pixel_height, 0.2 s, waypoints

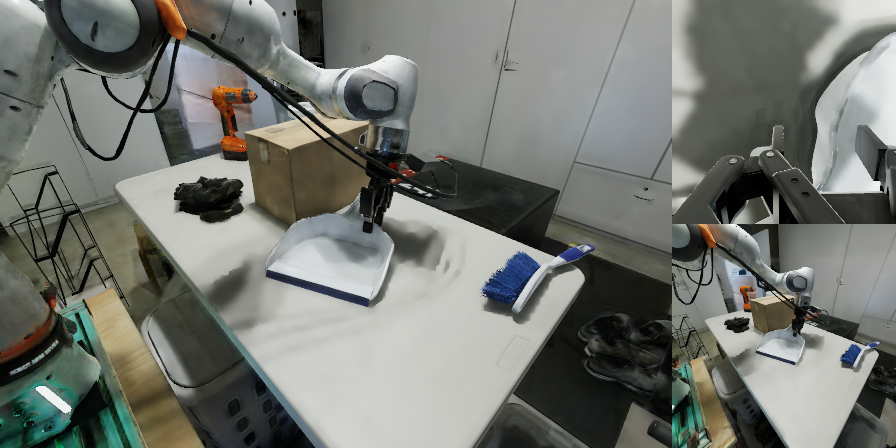R 72 413 632, -15 95 -28, -47 -32 -82, 56. Camera 460, -2 54 84, 100 3 0

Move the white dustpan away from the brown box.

R371230041500501500460
